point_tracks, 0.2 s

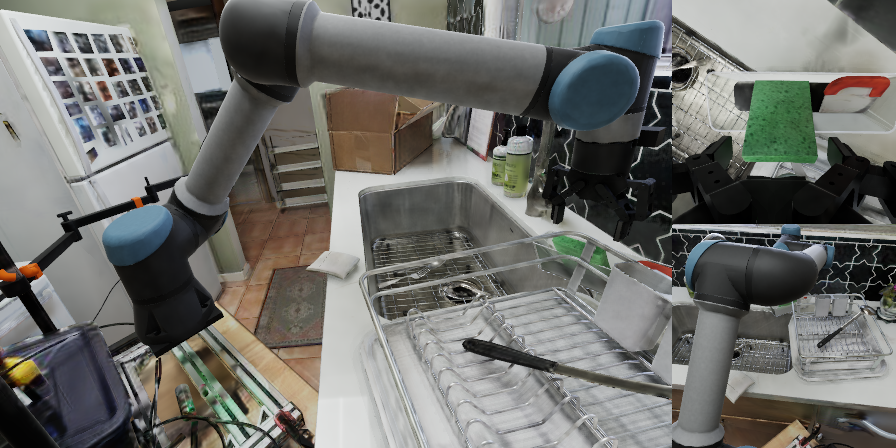R 430 6 566, 14 89 44, 53 30 -79, 85. Camera 435, -14 -89 -44
0: (601.0, 159.4, 0.513)
1: (554.4, 218.6, 0.607)
2: (624.0, 237.8, 0.524)

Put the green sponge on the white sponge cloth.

0: (597.3, 174.4, 0.523)
1: (551.7, 230.3, 0.617)
2: (619.4, 251.2, 0.534)
